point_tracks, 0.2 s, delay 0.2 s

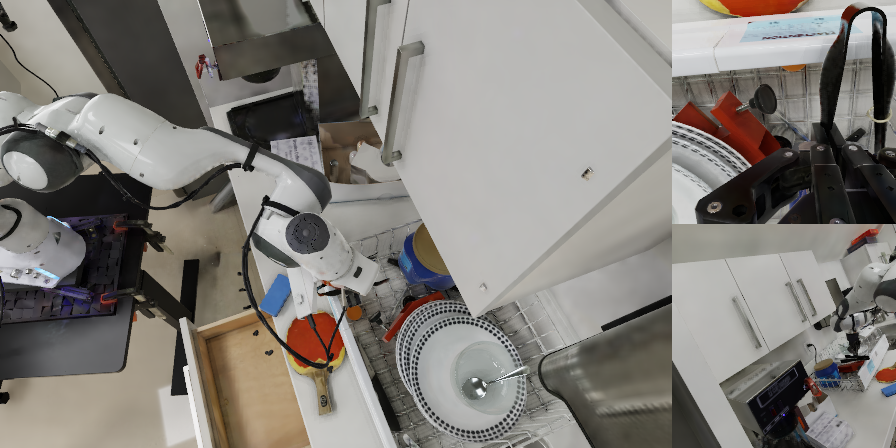R 43 144 987, 26 38 89, -26 -86 44, 6. Camera 1120, 0 -46 -89
0: (341.9, 271.8, 0.880)
1: (356.3, 291.8, 0.981)
2: (353.2, 281.5, 0.992)

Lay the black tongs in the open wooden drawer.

0: (315.1, 288.4, 0.855)
1: (332.9, 305.3, 0.957)
2: (330.5, 296.8, 0.966)
